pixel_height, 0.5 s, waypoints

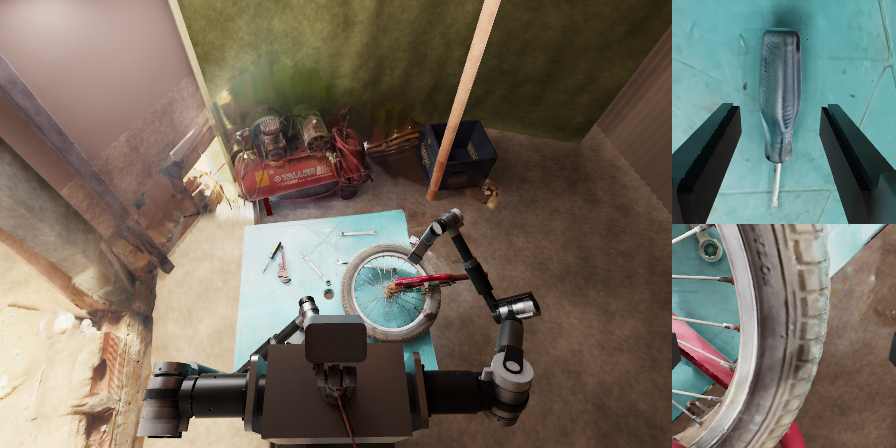R 329 1284 699, -3 98 20, 60 -14 79, 82. L -131 1368 324, -15 94 -31, -39 -35 -85, 32. Camera 1438, 0 84 55, 100 0 0

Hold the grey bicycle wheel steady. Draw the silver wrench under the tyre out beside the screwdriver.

R417252155500500500500 L313309055499484473499
